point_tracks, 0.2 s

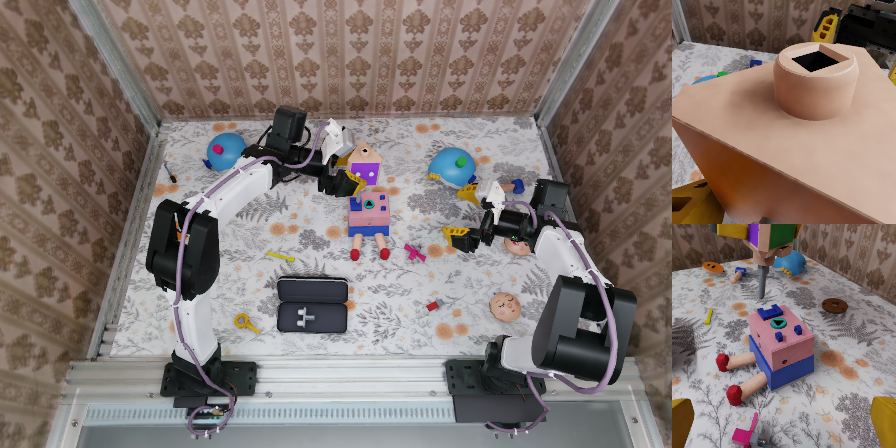R 255 -24 895, -85 -23 47, 45 -79 42, 92. L 51 -113 908, 95 14 29, 7 80 -60, 62. Camera 958, -3 -49 -87
0: (514.3, 225.7, 0.838)
1: (446.4, 233.7, 0.871)
2: (463.5, 193.0, 0.918)
10: (306.0, 161.7, 0.872)
11: (361.6, 185.7, 0.883)
12: (357.6, 158.5, 0.932)

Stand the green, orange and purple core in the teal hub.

0: (514.3, 225.7, 0.838)
1: (446.5, 233.6, 0.871)
2: (463.5, 193.0, 0.918)
10: (313.1, 155.6, 0.861)
11: (369.0, 173.1, 0.875)
12: (368.7, 157.6, 0.895)
